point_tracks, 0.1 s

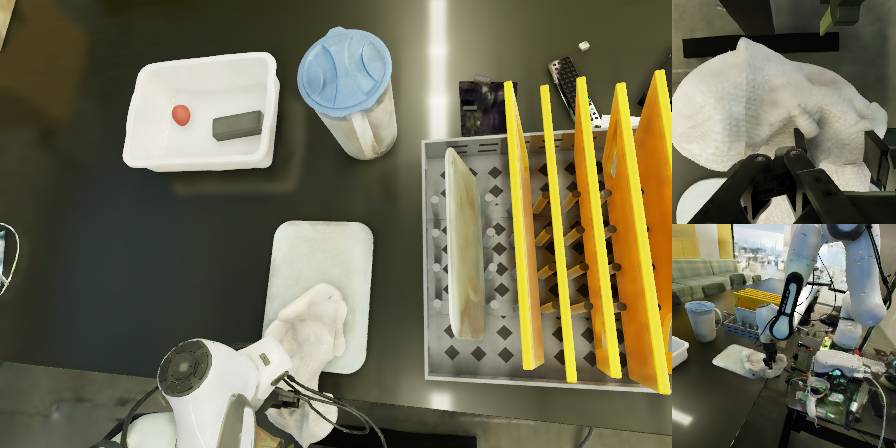R -109 331 823, 21 46 86, -97 -3 25, 45. Camera 906, -24 -25 -94
0: (253.6, 392.2, 0.720)
1: (293.9, 402.9, 0.815)
2: (261.7, 398.5, 0.831)

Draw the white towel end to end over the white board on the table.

0: (254.1, 391.1, 0.722)
1: (284.2, 400.6, 0.822)
2: (271.8, 399.0, 0.829)
